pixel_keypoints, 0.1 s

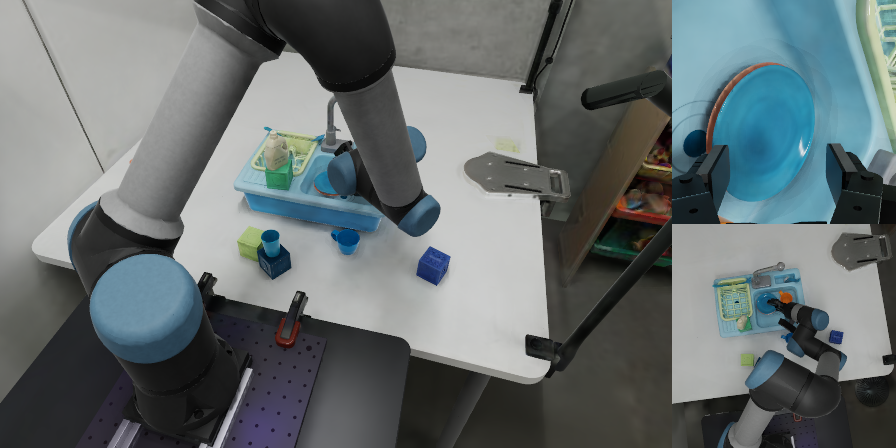R 16 -122 1100, -44 10 89, -44 -89 -11, 52. Camera 792, 0 -71 -71

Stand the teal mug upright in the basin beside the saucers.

R534399471516434473504399474
